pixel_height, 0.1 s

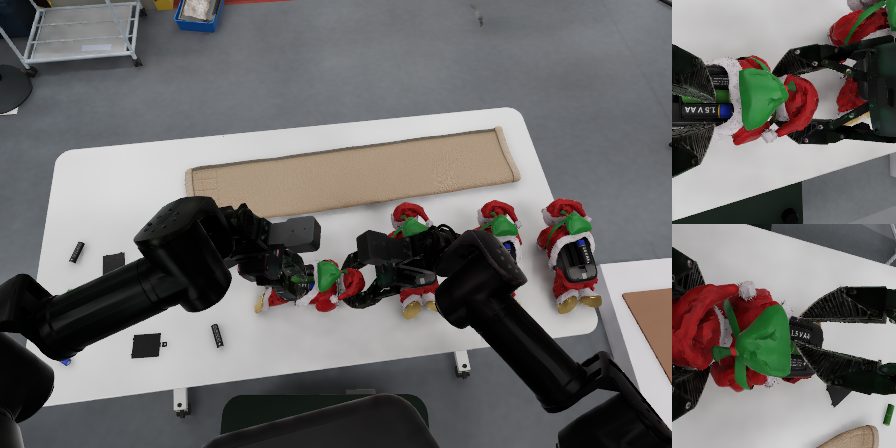R 29 863 248, -64 77 -5, -8 0 100, 47. L -57 812 238, 41 91 -8, -5 -6 -100, 20. Camera 922, 1 91 41, 100 -1 0

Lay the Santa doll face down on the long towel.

R345286059500500500455 L299280117500500504480
